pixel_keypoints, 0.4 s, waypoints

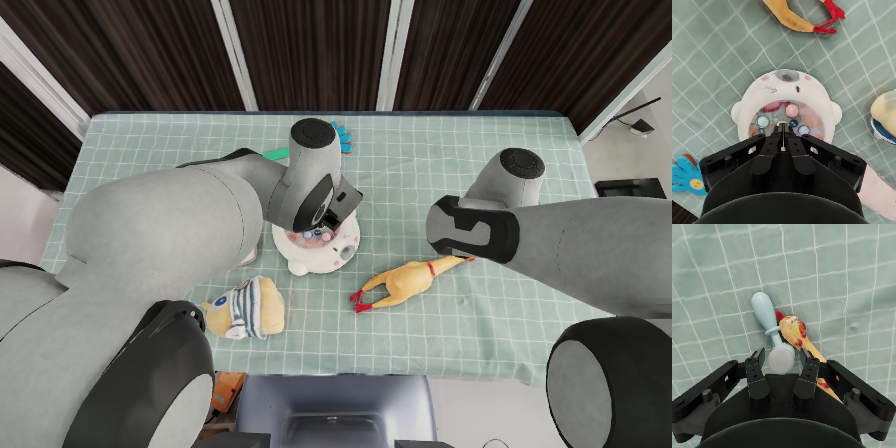R 290 35 880, -1 40 91, -21 89 -40, 56. L -37 -7 870, -1 41 91, -62 71 -33, 1. Camera 867, 0 -41 -91

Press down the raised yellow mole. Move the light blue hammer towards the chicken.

R640490496622516484622527509 L483454487483496491486489488
